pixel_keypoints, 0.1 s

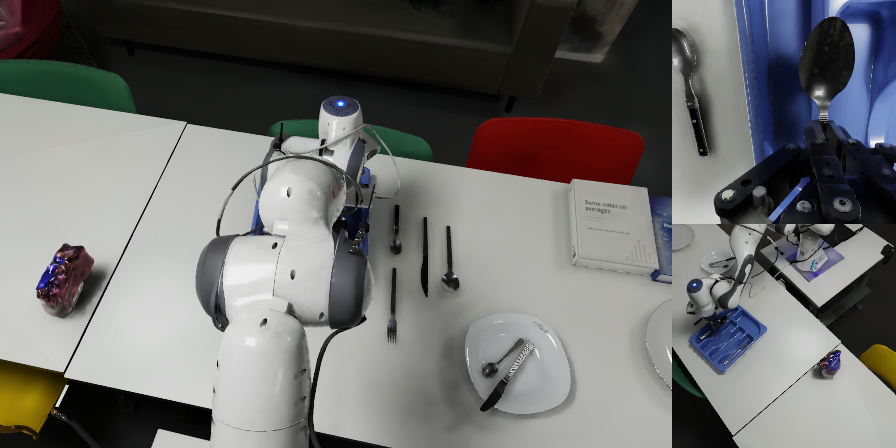R 14 -44 1264, 1 52 85, -100 -8 6, 7. Camera 1110, 0 -55 -84

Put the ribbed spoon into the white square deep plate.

R521452466524496469515495470
